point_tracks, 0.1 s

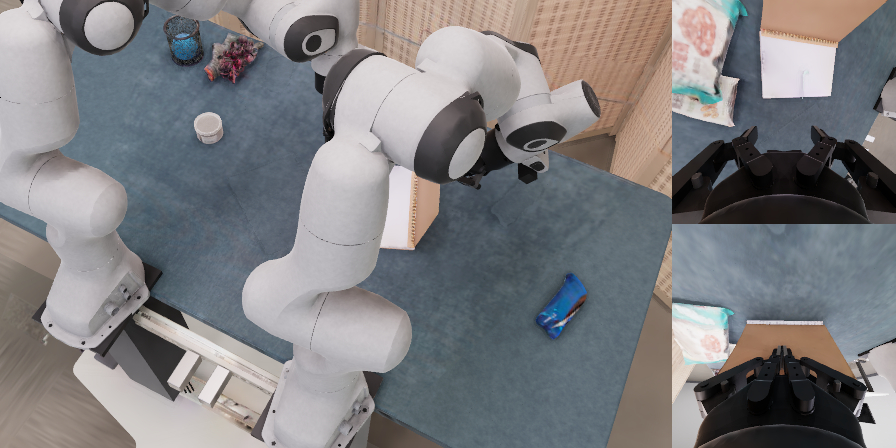R 228 -100 1395, -62 34 71, -11 86 -50, 1. L -8 -192 1443, -3 73 68, -9 68 -73, 83. Camera 1271, 0 -52 -86
0: (495.3, 149.9, 1.309)
1: (449.0, 170.2, 1.400)
2: (448.8, 178.9, 1.389)
10: (333.6, 82.2, 1.361)
11: (329.8, 146.9, 1.405)
12: (334.4, 118.5, 1.480)

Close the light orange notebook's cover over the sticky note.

0: (465.4, 142.6, 1.291)
1: (424.8, 167.1, 1.386)
2: (424.4, 175.2, 1.375)
10: (315.9, 75.7, 1.347)
11: (312.9, 139.7, 1.403)
12: (319.3, 107.0, 1.471)
